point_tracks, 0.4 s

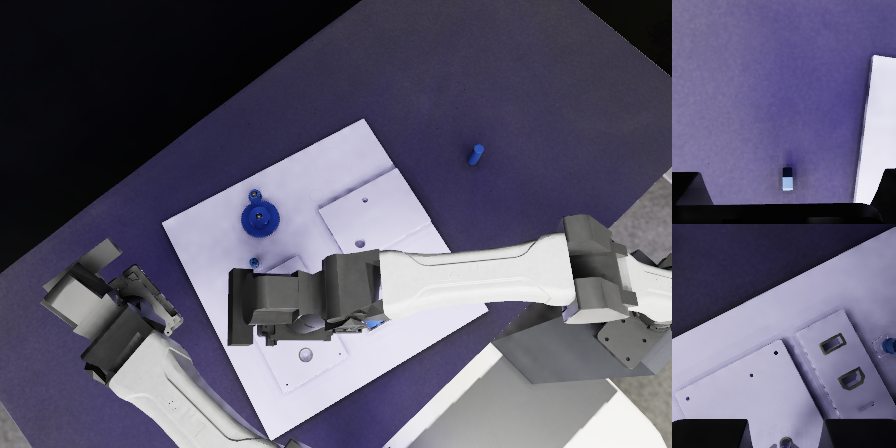R -41 143 822, -40 29 87, -4 -95 30, 9. L -261 148 809, -29 -6 96, 76 -62 19, 37. Camera 880, 0 -30 -95
0: (341.8, 308.4, 0.718)
1: (308.3, 331.4, 0.818)
2: (307.8, 311.5, 0.826)
10: (153.7, 349.3, 0.694)
11: (171.7, 313.5, 0.815)
12: (139.1, 339.5, 0.804)

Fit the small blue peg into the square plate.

0: (341.7, 308.6, 0.729)
1: (310.5, 328.1, 0.831)
2: (310.1, 314.6, 0.837)
10: (153.7, 349.3, 0.694)
11: (171.6, 313.5, 0.814)
12: (139.1, 339.4, 0.804)
